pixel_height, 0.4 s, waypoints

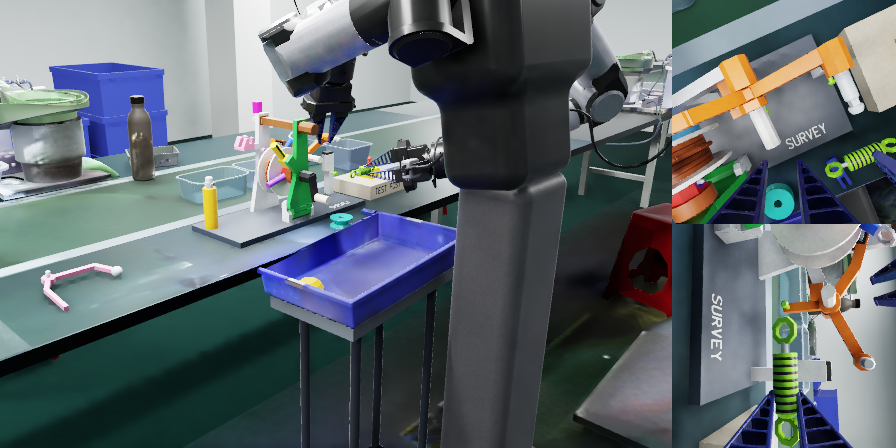R 82 377 1479, -95 23 20, -20 -97 17, 17. L -25 296 1452, -15 94 31, 91 0 42, 24. Camera 473, 0 33 94, 100 -1 0

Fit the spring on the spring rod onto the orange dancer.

R340176077501501500483 L325139177500500500501
